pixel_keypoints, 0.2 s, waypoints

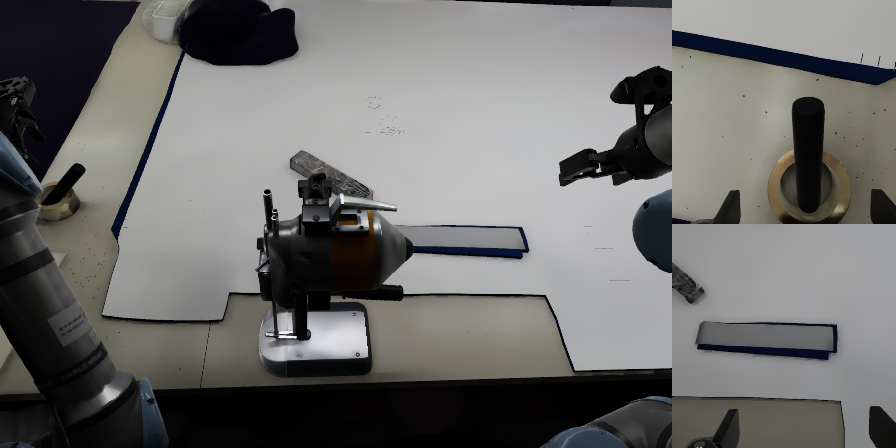R 406 -71 713, -8 22 97, 100 -1 8, 88. L -714 -172 1060, 20 59 78, 21 75 -62, 87. Camera 896, 5 -65 -76

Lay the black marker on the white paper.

L196382561227456557234413554
